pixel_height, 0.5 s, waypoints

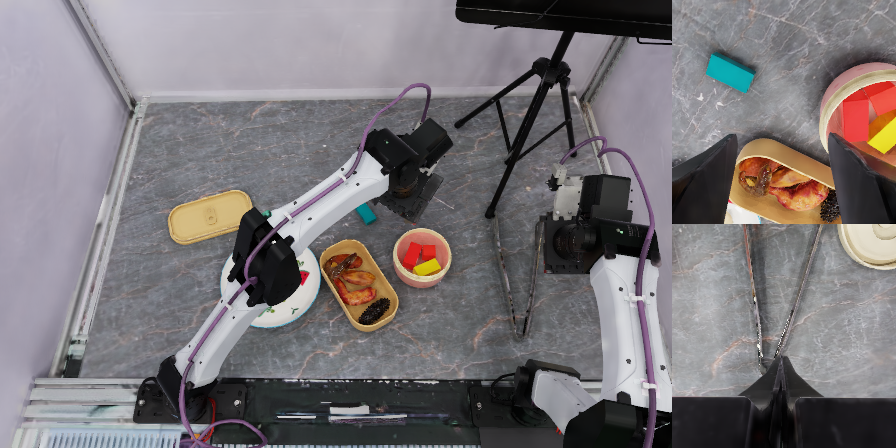R 348 813 379, 1 88 47, 100 0 -1, 0. L 88 854 522, 12 92 38, 84 11 -54, 65. Camera 969, -3 87 49, 100 3 0

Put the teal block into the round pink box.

R549262157500500500500 L372197090488543497501
